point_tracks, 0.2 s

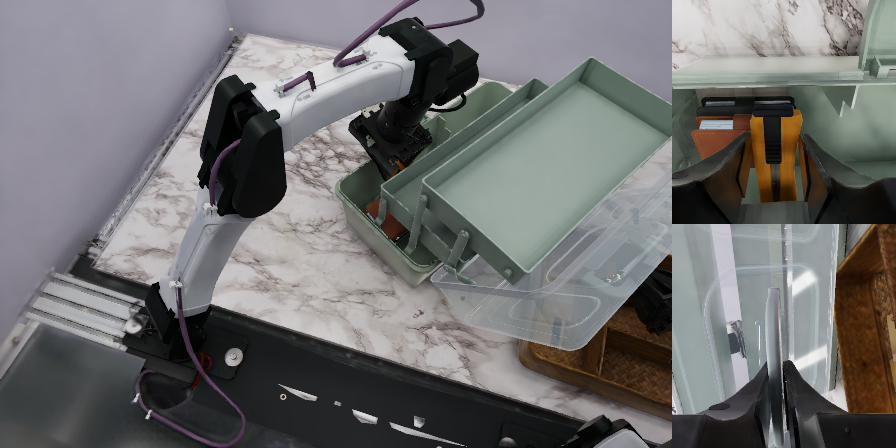R 422 60 616, -18 -74 65, 11 64 76, 7. L 99 -103 747, -15 24 96, 76 -60 26, 36. Camera 714, -1 -52 -85
0: (693.5, 343.9, 0.537)
1: (637.1, 260.7, 0.605)
2: (629.3, 271.7, 0.626)
10: (415.7, 133.9, 0.632)
11: (404.8, 155.4, 0.755)
12: (381.5, 173.5, 0.740)

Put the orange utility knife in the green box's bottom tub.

0: (693.4, 343.9, 0.537)
1: (635.8, 262.3, 0.608)
2: (630.1, 270.4, 0.623)
10: (413.5, 131.3, 0.627)
11: (405.2, 159.1, 0.747)
12: (385.7, 173.8, 0.735)
